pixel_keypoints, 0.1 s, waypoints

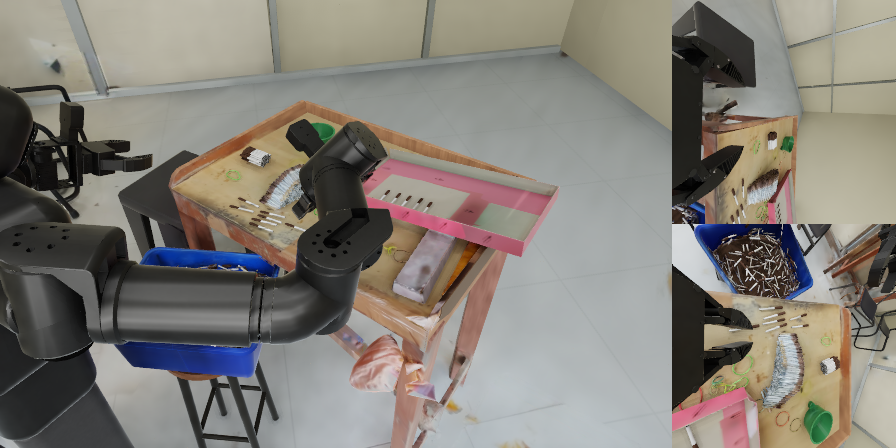R -72 -32 1043, -42 37 83, 67 -50 56, 22. L -459 -174 1138, 61 -23 76, 77 39 -51, 94. Camera 695, 0 -77 -64

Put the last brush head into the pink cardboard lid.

R488445508457493497469476504
